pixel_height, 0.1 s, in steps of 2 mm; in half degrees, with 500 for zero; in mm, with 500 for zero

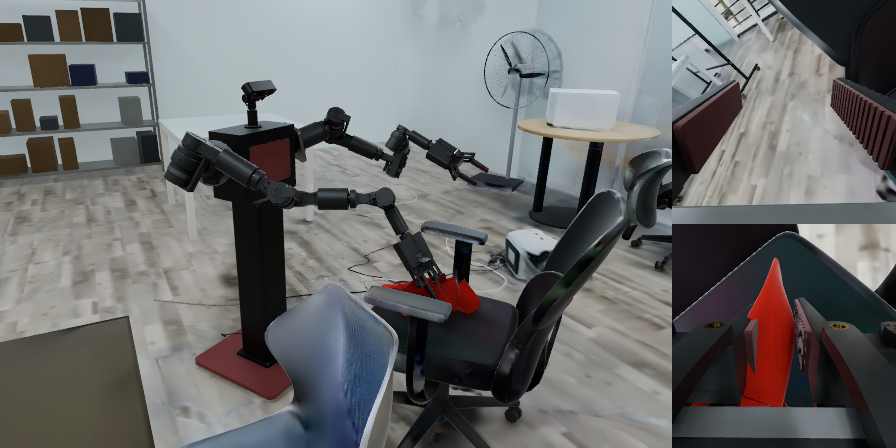R 328 771 1427, 47 79 -40, -84 26 -48, 21. L 546 486 1853, 77 41 -49, -64 52 -57, 70. Camera 1393, 0 34 94, 100 0 0

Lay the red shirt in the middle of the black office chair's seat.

R439300309500499501479 L481176454500501501501
